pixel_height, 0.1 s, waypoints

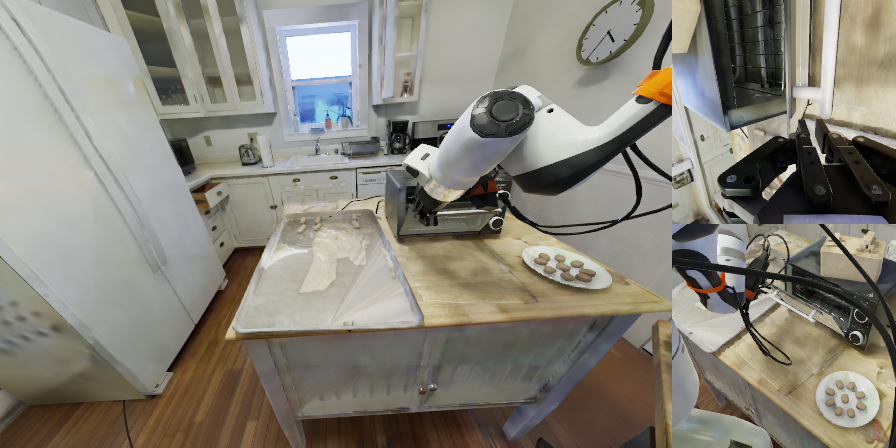R 213 260 531, 1 73 69, -2 69 -73, 14. Camera 428, -3 47 88, 100 7 0

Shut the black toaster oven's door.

R411198189486500500501
